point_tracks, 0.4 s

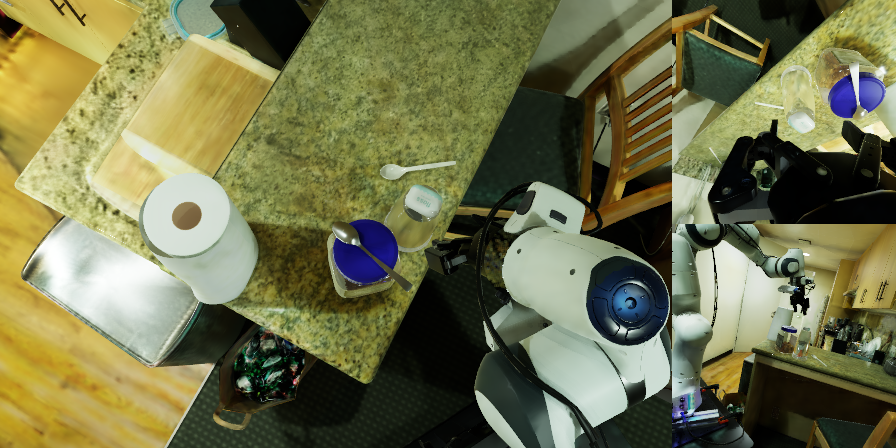R 189 19 726, -14 -14 98, -94 33 -9, 83. Camera 997, 0 -26 -97
0: (500.1, 252.2, 0.608)
1: (493.7, 225.4, 0.731)
2: (430.5, 247.9, 0.722)

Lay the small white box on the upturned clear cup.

0: (500.1, 250.5, 0.608)
1: (493.9, 223.9, 0.730)
2: (430.4, 246.5, 0.721)
